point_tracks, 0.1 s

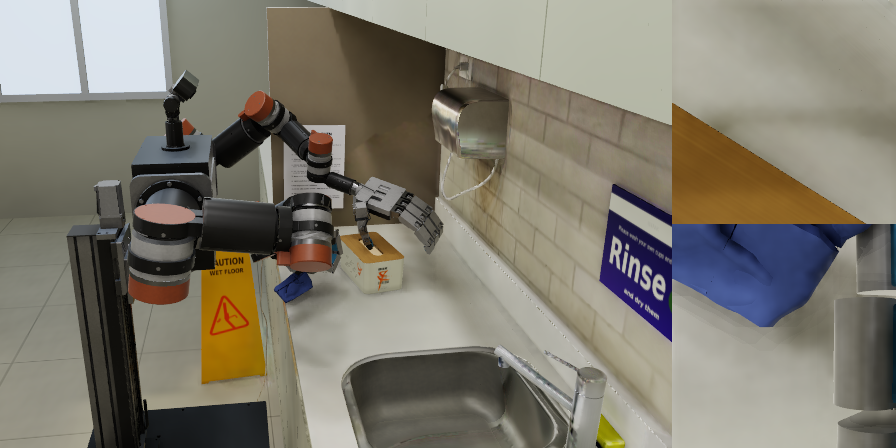R -85 138 1912, -2 95 30, -88 12 -46, 0, tips -100 -77 127, -86 -91 120, -50 -87 90, -26 -103 87. L 153 48 1977, 13 74 66, 99 -8 -11, 144, tips -104 36 147, -158 206 126, -126 220 127, -95 235 127. Camera 840, 0 -94 -34
0: (305.9, 232.6, 1.876)
1: (308.7, 272.9, 1.917)
2: (302.2, 274.0, 1.907)
3: (-0.100, -0.077, 0.127)
4: (-0.086, -0.091, 0.120)
5: (-0.050, -0.087, 0.090)
6: (-0.026, -0.103, 0.087)
10: (385.4, 209.4, 1.897)
11: (417.6, 238.4, 1.967)
12: (360.8, 242.9, 1.986)
13: (-0.104, 0.036, 0.147)
14: (-0.158, 0.206, 0.126)
15: (-0.126, 0.220, 0.127)
16: (-0.095, 0.235, 0.127)

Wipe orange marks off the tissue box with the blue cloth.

0: (306.0, 232.5, 1.876)
1: (308.7, 272.9, 1.916)
2: (302.2, 274.0, 1.907)
3: (-0.100, -0.076, 0.127)
4: (-0.086, -0.091, 0.121)
5: (-0.050, -0.086, 0.089)
10: (385.3, 209.4, 1.897)
11: (417.6, 238.3, 1.967)
12: (360.6, 242.8, 1.986)
13: (-0.104, 0.037, 0.147)
14: (-0.158, 0.207, 0.126)
16: (-0.095, 0.236, 0.126)
